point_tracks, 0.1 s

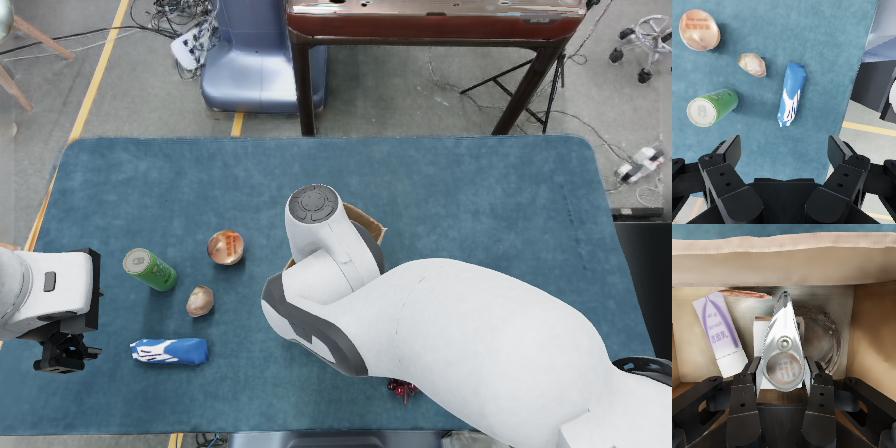R -36 113 818, -1 43 90, -51 77 -38, 37. L -352 142 557, -2 39 92, 20 90 -38, 77. Camera 875, 1 -39 -92
0: (317.6, 257.2, 0.710)
1: (326.2, 266.3, 0.829)
2: (312.1, 288.5, 0.808)
10: (35.0, 305.8, 0.447)
11: (91.5, 357.0, 0.539)
12: (94.3, 289.9, 0.576)

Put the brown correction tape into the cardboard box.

0: (316.1, 259.8, 0.715)
1: (320.8, 273.2, 0.829)
2: (315.9, 281.0, 0.822)
10: (34.9, 305.8, 0.447)
11: (91.5, 357.1, 0.539)
12: (94.3, 289.8, 0.576)
